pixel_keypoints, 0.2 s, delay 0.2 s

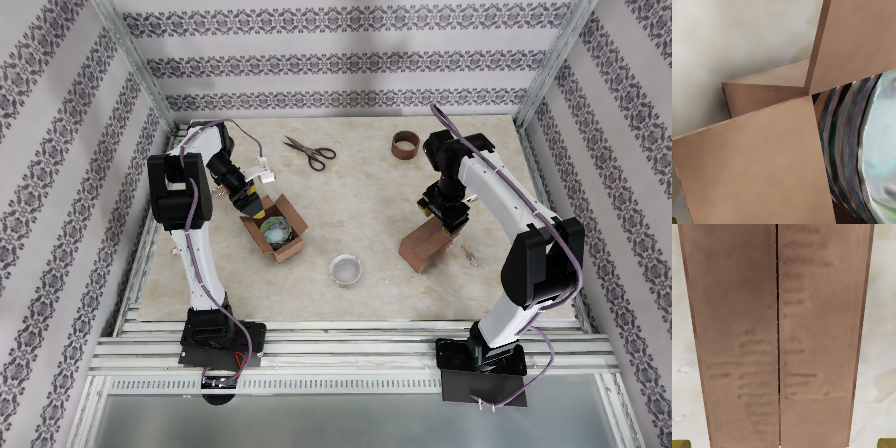R 243 -5 888, 3 52 86, 60 67 -43, 51. L -211 -44 1010, 50 66 56, 33 45 -83, 71. Camera 925, -2 -50 -87

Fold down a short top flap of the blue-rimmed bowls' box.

R613453500590481502613513498 L394430491427489493420471488
